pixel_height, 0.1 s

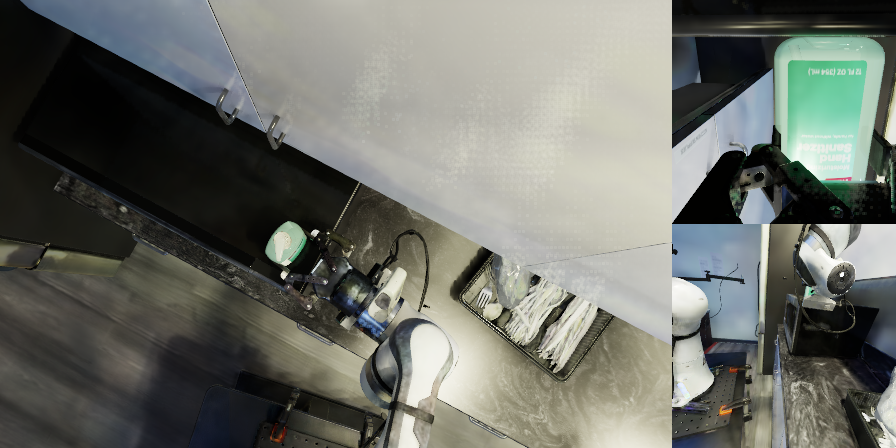R -84 1130 85, -80 -1 59, -59 0 -80, 67. Camera 1551, 0 99 11, 100 0 0

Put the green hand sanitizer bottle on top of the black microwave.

R287245421500500500461
